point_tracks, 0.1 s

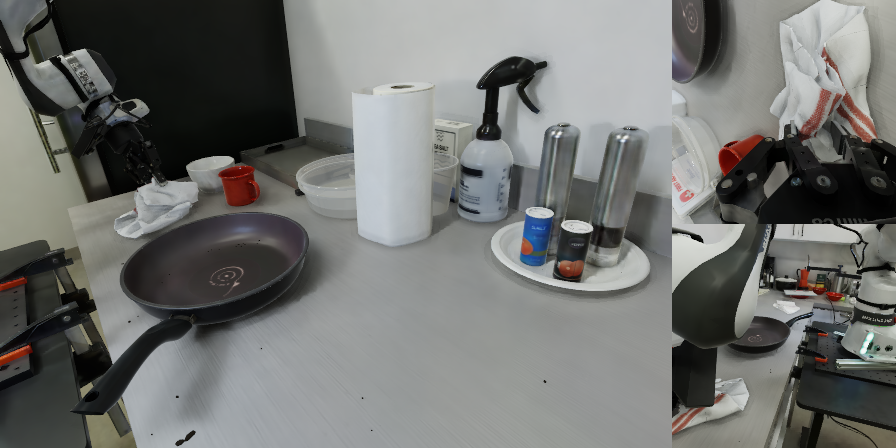R -438 -95 983, 56 82 9, -67 39 63, 40. Camera 384, -8 -89 -44
0: (129.1, 144.5, 0.972)
1: (163.5, 179.9, 0.964)
2: (154.0, 190.8, 1.002)

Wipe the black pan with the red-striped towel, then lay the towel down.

0: (128.0, 147.4, 0.967)
1: (159.0, 187.2, 0.974)
2: (155.6, 190.7, 0.987)
